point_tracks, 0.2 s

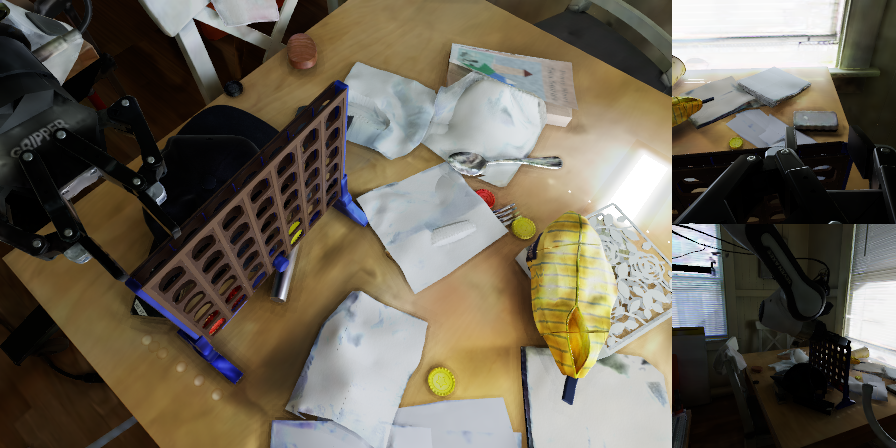R -141 15 311, 69 73 3, -68 66 -33, 43. Camera 548, 1 -45 -89
0: (23.4, 123.5, 0.307)
1: (176.3, 216.8, 0.321)
2: (103.7, 275.8, 0.300)

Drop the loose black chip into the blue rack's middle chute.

0: (20.5, 120.1, 0.307)
1: (173.5, 213.9, 0.321)
2: (100.8, 272.4, 0.300)
